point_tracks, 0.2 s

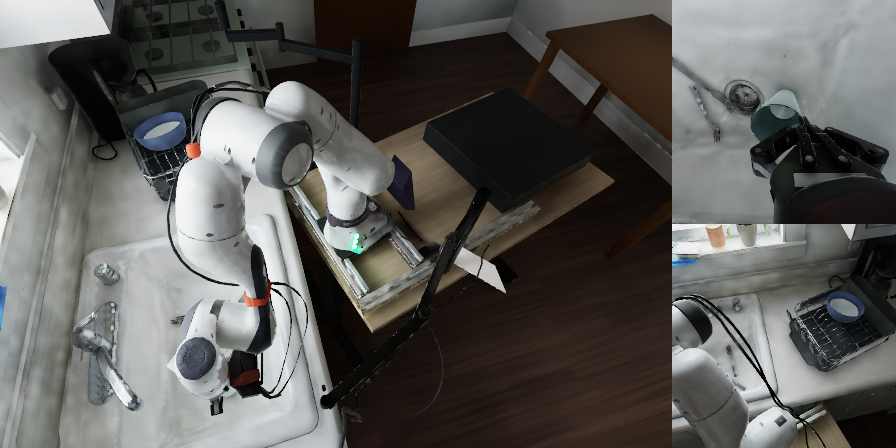R -301 427 911, -16 56 81, 27 82 -51, 5. Camera 922, 0 -57 -82
0: (212.9, 381.8, 0.813)
1: (217.9, 386.0, 0.917)
2: (218.9, 396.2, 0.904)

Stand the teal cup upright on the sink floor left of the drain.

0: (206.8, 386.4, 0.808)
1: (211.7, 391.5, 0.910)
2: (212.4, 399.9, 0.899)
